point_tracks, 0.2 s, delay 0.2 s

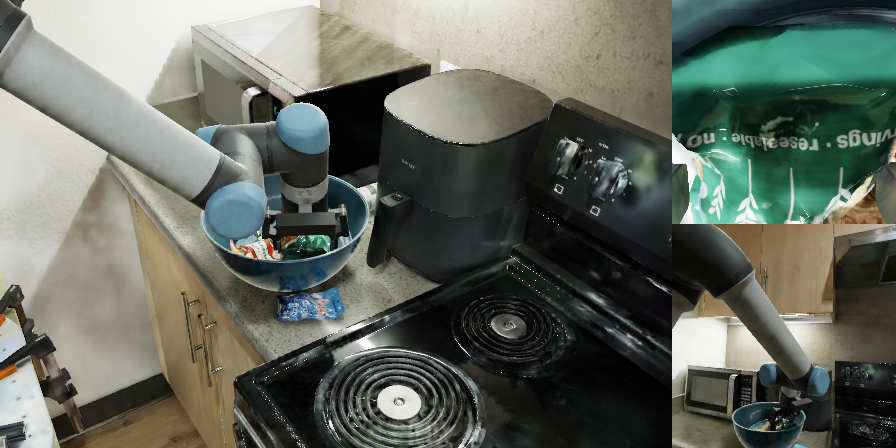R -53 40 1202, -2 63 78, -100 3 -5, 85. Camera 787, 0 -83 -56
0: (304.8, 201.9, 1.109)
1: (335.6, 245.8, 1.205)
2: (275.7, 247.6, 1.200)

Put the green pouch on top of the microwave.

0: (303.3, 203.6, 1.114)
1: (322.2, 247.4, 1.209)
2: (286.0, 248.7, 1.206)
